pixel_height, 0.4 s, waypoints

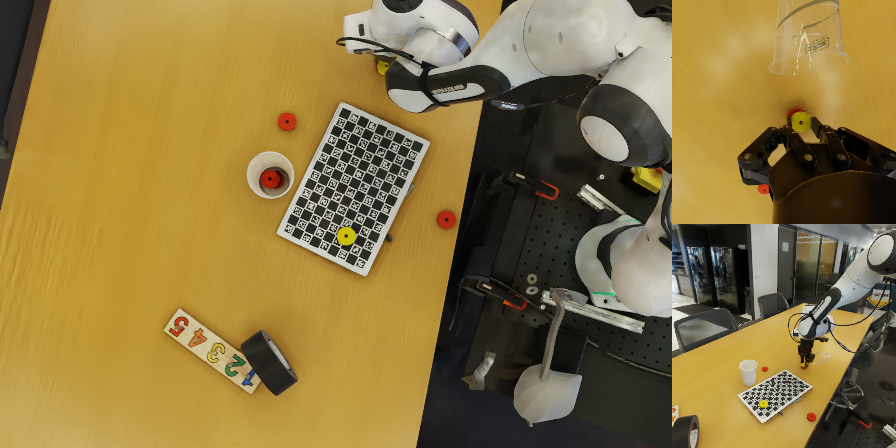R 100 1439 426, 0 100 -3, 76 -2 -65, 36. Camera 1473, 0 100 7, 100 0 0

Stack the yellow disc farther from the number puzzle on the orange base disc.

R385063027503500499489
